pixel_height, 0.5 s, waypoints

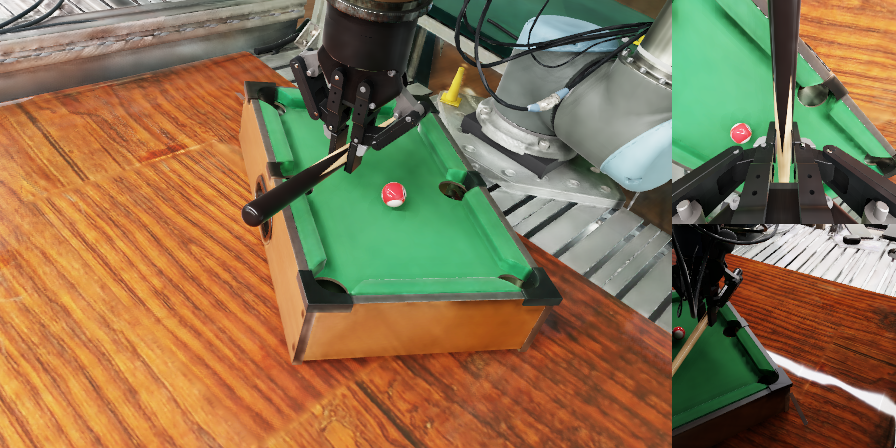R 82 335 541, 8 99 13, -86 0 52, 15. Camera 441, 13 61 78, 98 -21 0

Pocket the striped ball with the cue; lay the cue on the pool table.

R320172143494530505485
